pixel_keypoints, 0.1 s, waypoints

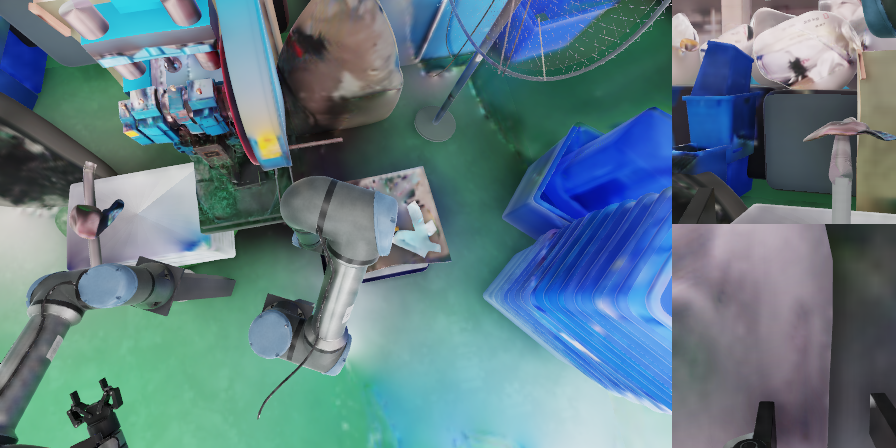R 73 44 1271, 0 20 98, -23 -95 19, 45. L -784 508 973, -40 -91 4, 91 -40 8, 87. Camera 1118, 0 -20 -98

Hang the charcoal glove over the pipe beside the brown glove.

R519508500518520503517512497 L267793498270728500237751500
